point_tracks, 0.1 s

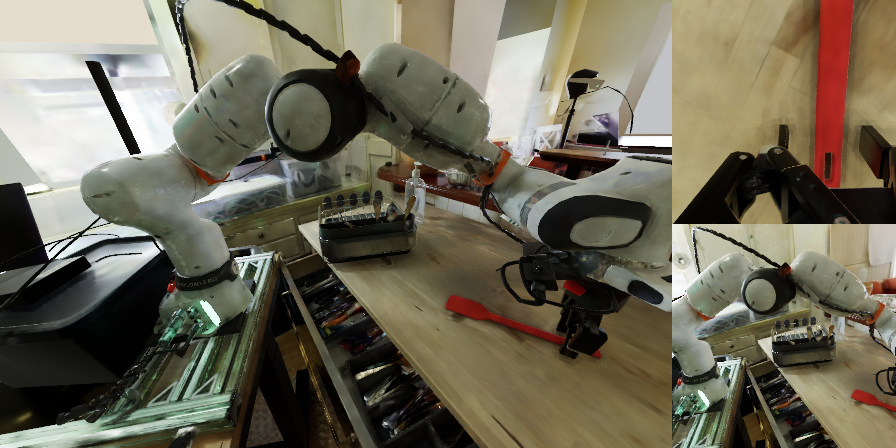R 452 228 424, 8 90 44, 60 -40 70, 52. Camera 451, -11 -90 -43
0: (592.5, 293.6, 0.372)
1: (568.5, 354.6, 0.399)
2: (563.0, 326.2, 0.449)

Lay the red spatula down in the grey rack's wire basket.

0: (595.9, 295.9, 0.372)
1: (573.7, 356.9, 0.399)
2: (567.7, 328.1, 0.449)
